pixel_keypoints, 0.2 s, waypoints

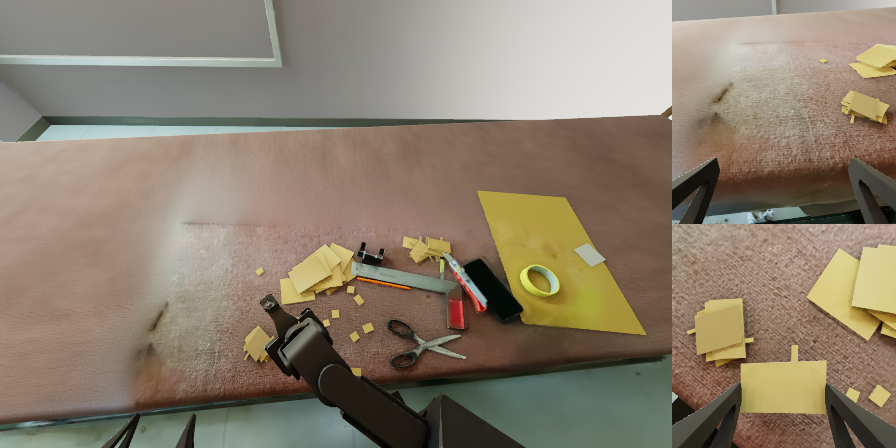R -95 244 546, -30 26 92, 72 -57 40, 64. L -316 362 453, -1 -59 81, 100 3 3, 99. Camera 658, 1 -55 -84

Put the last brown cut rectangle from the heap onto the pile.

R450681488429686492457646488 L282901501
